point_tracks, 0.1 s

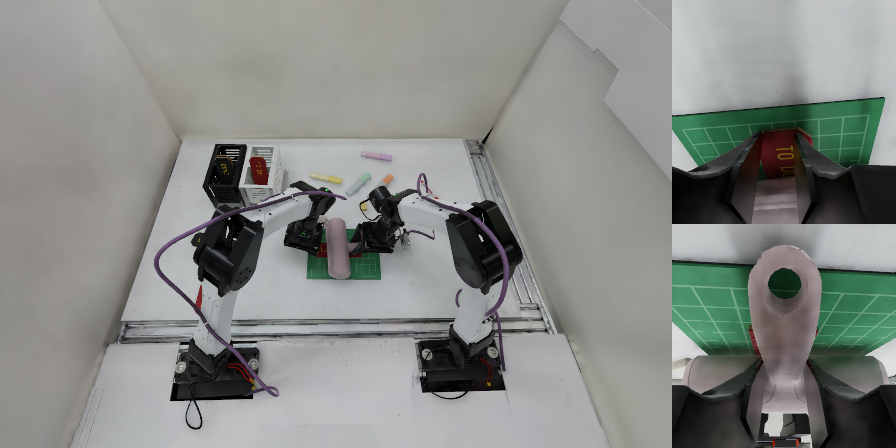R 61 69 920, -33 52 79, 8 85 -52, 29. L -68 73 927, -18 51 84, 14 -83 54, 24. Camera 852, 0 -52 -85
0: (373.3, 226.4, 0.825)
1: (355.3, 239.6, 0.933)
2: (357.2, 254.2, 0.907)
10: (318.8, 228.4, 0.826)
11: (314.8, 241.9, 0.939)
12: (312.2, 254.7, 0.915)

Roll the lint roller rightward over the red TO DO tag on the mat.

0: (379.1, 229.1, 0.839)
1: (364.7, 246.4, 0.942)
2: (365.5, 252.2, 0.932)
10: (319.1, 231.4, 0.842)
11: (314.9, 244.3, 0.954)
12: (312.3, 256.9, 0.931)
